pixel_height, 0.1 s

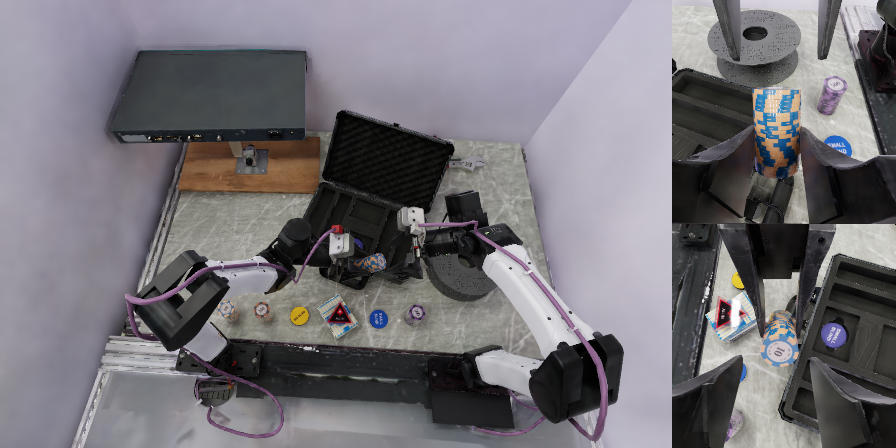R 138 751 303, -90 43 2, 3 2 100, 61. L 84 806 306, 99 13 -3, -3 -1 -100, 39. Camera 956, 2 89 46, 100 -2 0

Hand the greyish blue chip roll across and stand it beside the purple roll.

R385254192504502501501 L365264150500500500485
